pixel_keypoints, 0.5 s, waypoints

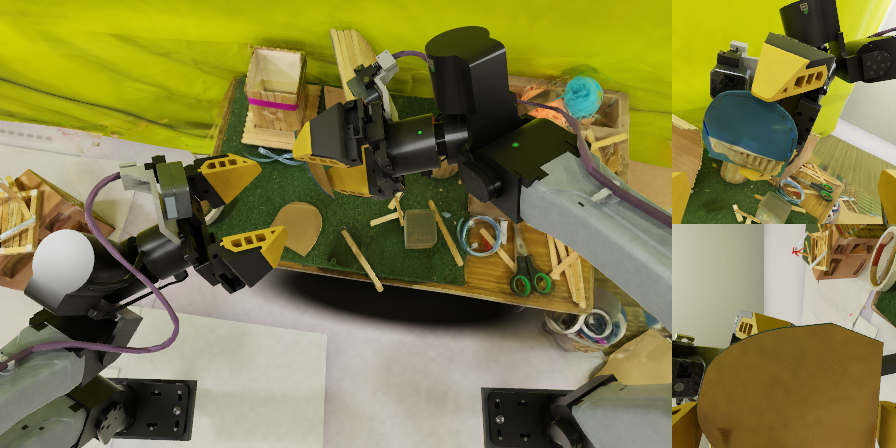R -20 -67 528, -95 15 29, 32 24 92, 80. L -79 -25 505, 89 -45 -1, 36 72 -59, 92. Camera 710, -2 -29 -96

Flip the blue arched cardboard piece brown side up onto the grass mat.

R536377555434424647476419586 L259524455391522538354412521
